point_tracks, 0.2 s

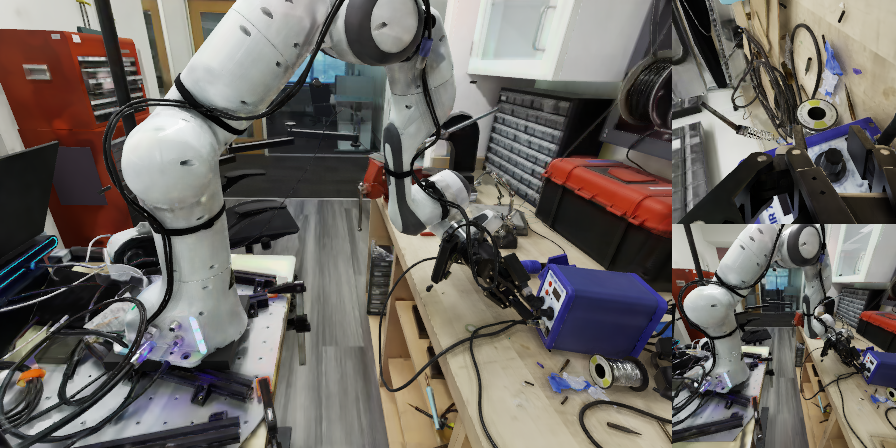R 368 161 616, 39 65 -65, 5 69 72, 36. Camera 480, 3 -89 -45
0: (486.2, 262.9, 0.695)
1: (535.8, 301.1, 0.596)
2: (524.6, 316.1, 0.637)

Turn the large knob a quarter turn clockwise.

0: (489.5, 266.9, 0.696)
1: (541.2, 305.1, 0.599)
2: (529.5, 319.6, 0.639)
